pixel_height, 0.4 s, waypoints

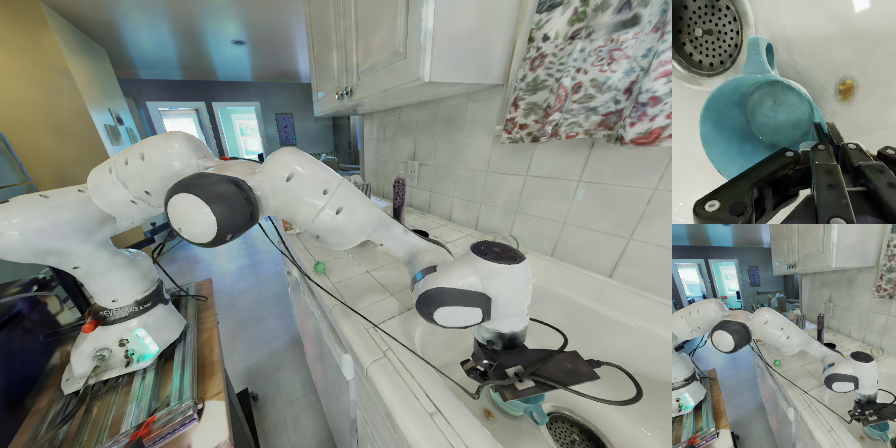R 307 518 292, 21 98 2, -98 21 -7, 4. Camera 585, -3 38 92, 100 7 0

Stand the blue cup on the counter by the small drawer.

R498329213500500499496
